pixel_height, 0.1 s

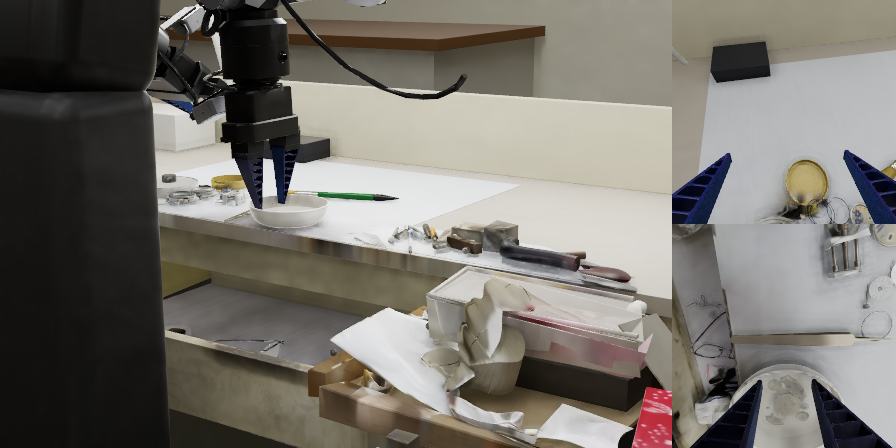R -92 310 1426, 0 100 0, 59 0 81, 45. L -180 227 1657, 58 57 58, 72 -2 -70, 103. Camera 335, 0 23 97, 100 1 0

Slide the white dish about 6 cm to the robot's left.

R270199027500500500501
